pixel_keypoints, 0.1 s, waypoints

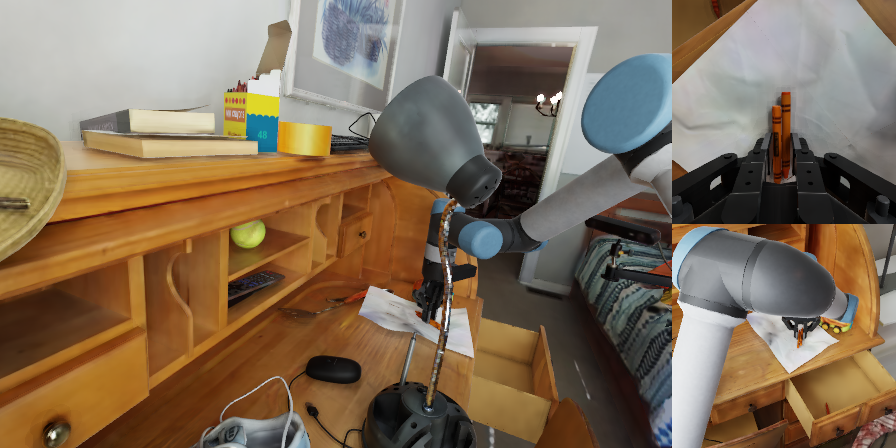R 243 235 951, -9 96 26, -82 8 -57, 16. Camera 645, 10 -96 -26

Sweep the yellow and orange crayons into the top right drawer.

R600569499595631494590634504
